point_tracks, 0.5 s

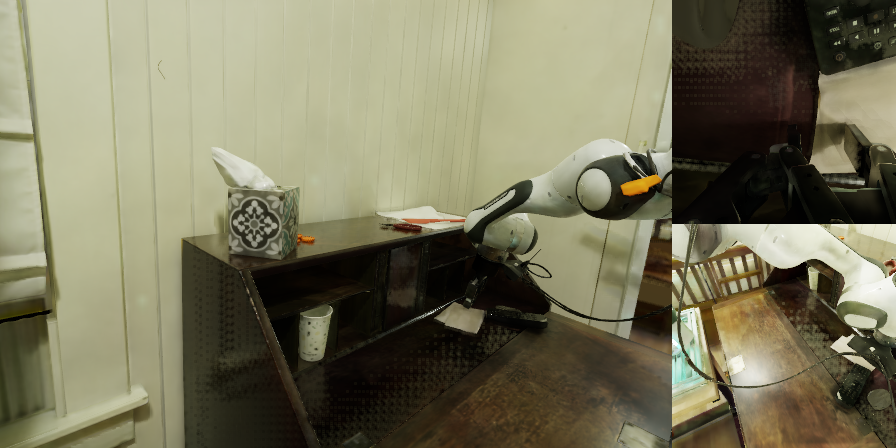R 425 250 1151, -25 91 33, -61 12 -79, 38. Camera 467, 6 -98 -20
0: (484.0, 269.8, 1.112)
1: (472.3, 300.0, 1.174)
2: (466.5, 305.2, 1.128)

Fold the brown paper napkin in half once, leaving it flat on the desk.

0: (483.2, 271.4, 1.114)
1: (470.0, 303.0, 1.162)
2: (467.8, 304.9, 1.146)
